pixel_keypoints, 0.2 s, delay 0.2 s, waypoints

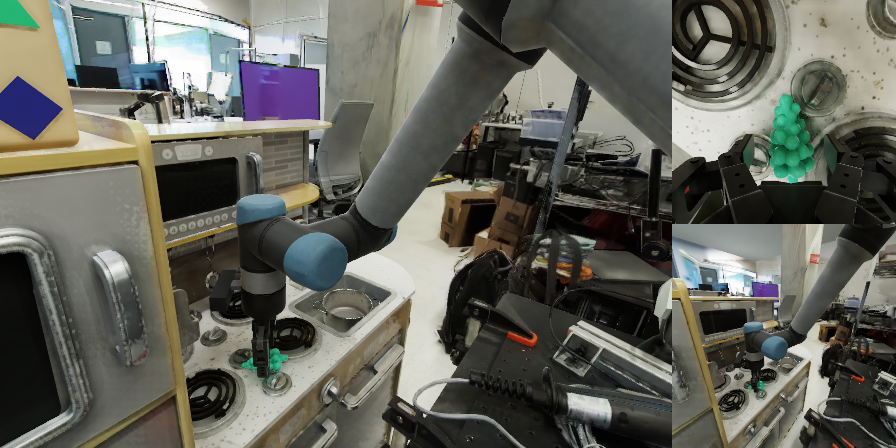R -130 244 625, -5 93 35, -8 -36 93, 62. Camera 488, 5 -93 -35

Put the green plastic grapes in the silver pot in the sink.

R428613500429709531432684471
